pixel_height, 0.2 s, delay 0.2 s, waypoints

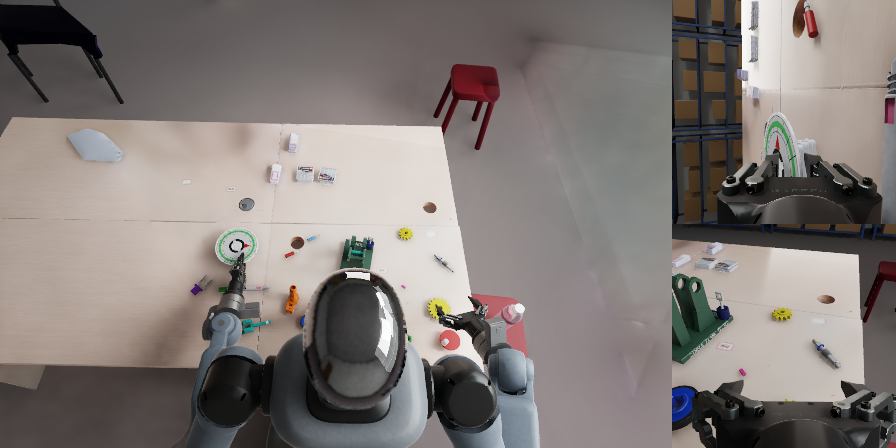R 362 1115 410, -19 59 79, 97 0 24, 103. L -305 1205 594, -1 33 94, 0 94 -33, 28. Camera 1247, 1 85 52, 100 -1 0

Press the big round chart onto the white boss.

L242254072499501500484
